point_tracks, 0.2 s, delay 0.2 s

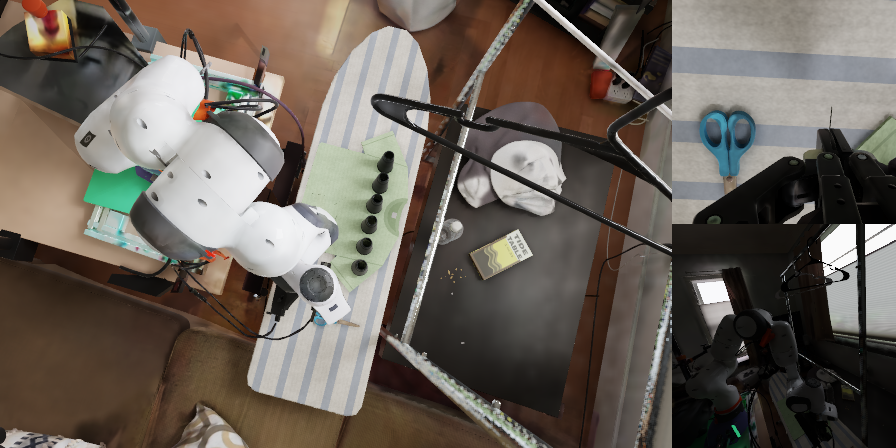R -38 171 1217, 0 15 99, 22 -96 15, 1. Camera 1425, 0 -16 -99
0: (320.5, 286.2, 1.099)
1: (321.1, 290.6, 1.216)
2: (322.8, 283.1, 1.219)

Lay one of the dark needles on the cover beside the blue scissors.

0: (325.2, 301.4, 1.111)
1: (325.1, 304.1, 1.229)
2: (326.9, 296.8, 1.232)
